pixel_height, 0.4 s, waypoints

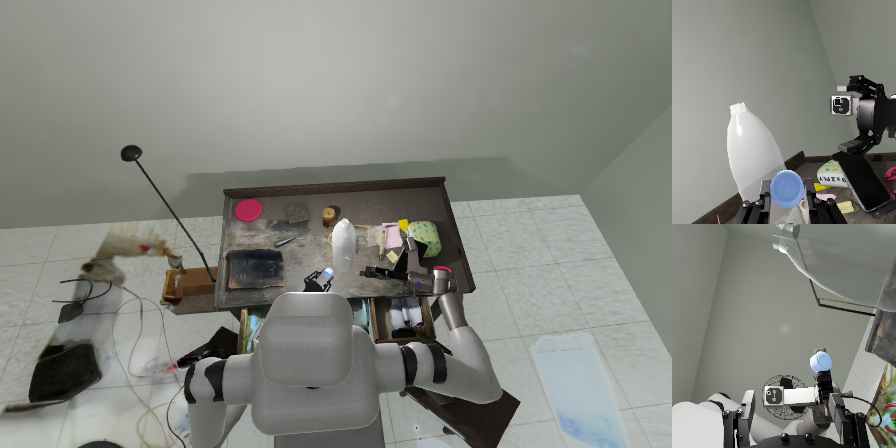R 89 1008 443, -98 -19 9, -17 96 25, 70. L -38 1041 445, 69 -32 65, 72 29 -63, 30. Camera 1270, -1 85 53, 100 1 0

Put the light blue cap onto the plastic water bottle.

R353271264495492508500 L334277266528500480484
